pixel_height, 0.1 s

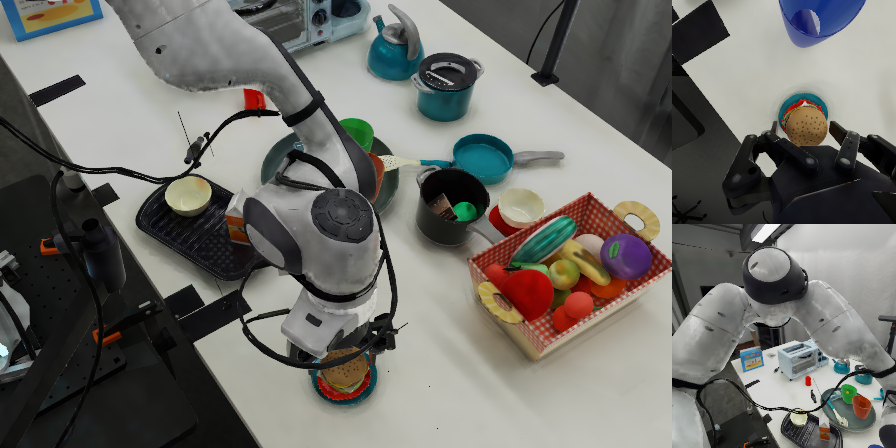R 9 939 498, 0 100 0, 99 0 16, 88. Camera 982, 0 78 63, 100 0 0

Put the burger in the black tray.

R341365042500500500501
